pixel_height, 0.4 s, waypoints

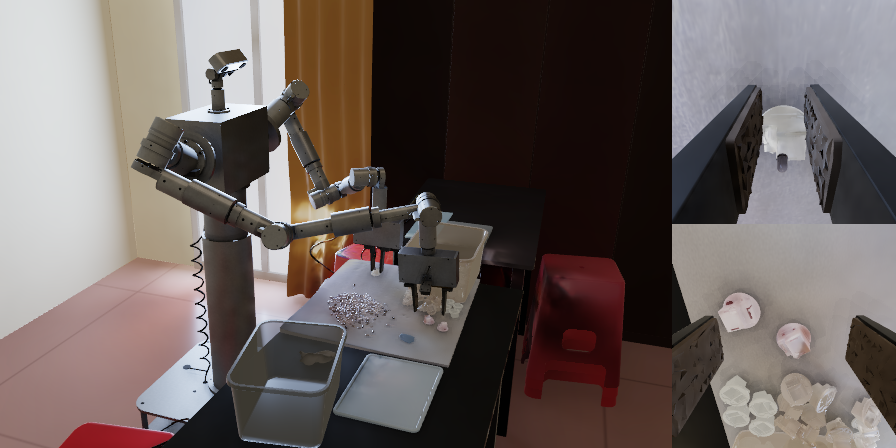R 246 784 1514, 8 99 6, -94 5 35, 66. L 129 821 1855, -1 100 -2, 94 0 -35, 19. Camera 843, 0 34 94, 100 0 0

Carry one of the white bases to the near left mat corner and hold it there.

R430309053500499499499 L377268019500500500494
